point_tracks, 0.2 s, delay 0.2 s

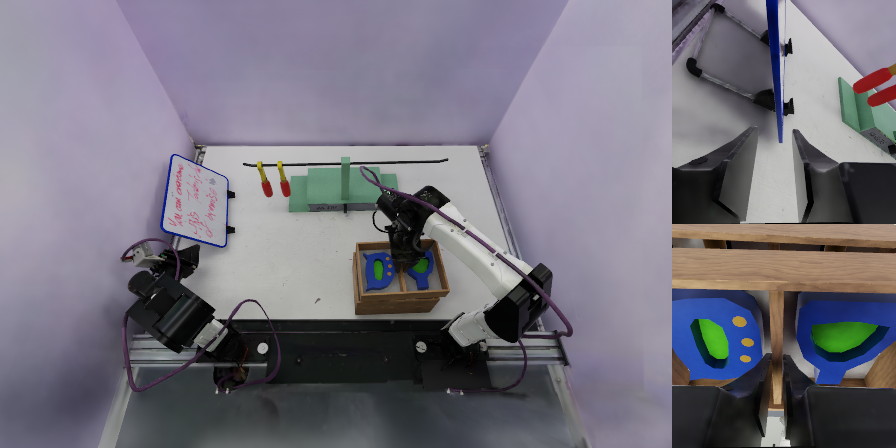R 168 112 830, 0 47 88, 100 -5 2, 8. L -430 75 951, -4 -78 62, 75 -44 -50, 30. Camera 950, -1 -52 -86
0: (410.0, 248.5, 0.725)
1: (395.3, 267.4, 0.830)
2: (406.0, 266.9, 0.831)
10: (181.4, 285.4, 0.876)
11: (196.4, 245.8, 0.938)
12: (187.6, 252.5, 0.963)

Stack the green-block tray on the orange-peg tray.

0: (406.5, 250.6, 0.730)
1: (394.2, 267.8, 0.837)
2: (401.8, 267.5, 0.837)
10: (181.4, 285.5, 0.876)
11: (196.4, 245.9, 0.939)
12: (187.6, 252.5, 0.963)
